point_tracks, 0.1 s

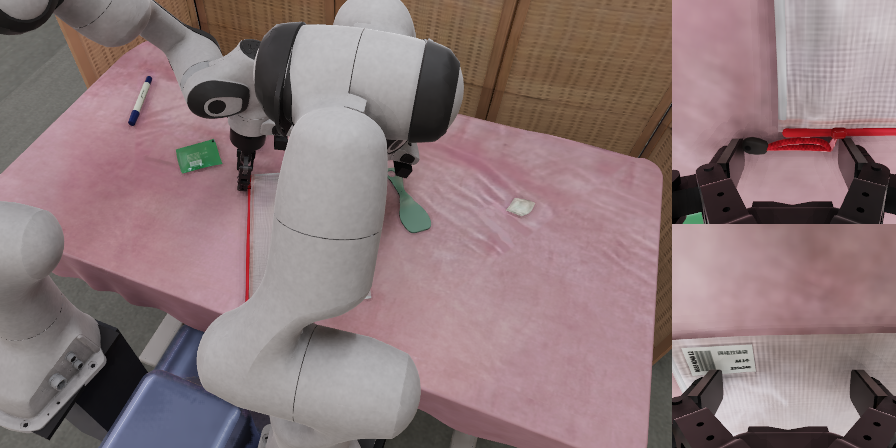R 14 -70 1215, -42 57 70, 6 79 -60, 85. L -208 -112 1244, -21 61 76, 7 79 -61, 63. Camera 943, 0 -60 -80
0: (368.0, 156.2, 1.130)
1: (340.9, 174.3, 1.246)
2: (344.2, 210.8, 1.183)
10: (248.0, 135.1, 1.153)
11: (242.5, 188.1, 1.219)
12: (243.7, 161.0, 1.269)

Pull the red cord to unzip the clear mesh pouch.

0: (367.9, 157.1, 1.132)
1: (340.9, 175.2, 1.249)
2: (344.1, 211.6, 1.185)
10: (247.1, 147.2, 1.130)
11: (241.7, 198.4, 1.200)
12: (242.9, 174.3, 1.243)
